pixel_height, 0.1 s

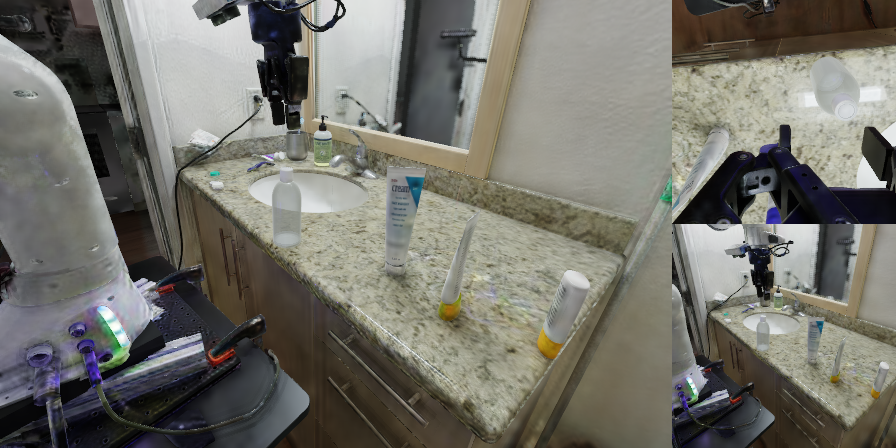R -82 78 541, 5 100 0, -54 3 84, 57. Camera 330, 1 44 90, 100 -2 0

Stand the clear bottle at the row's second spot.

R287148201495501513501
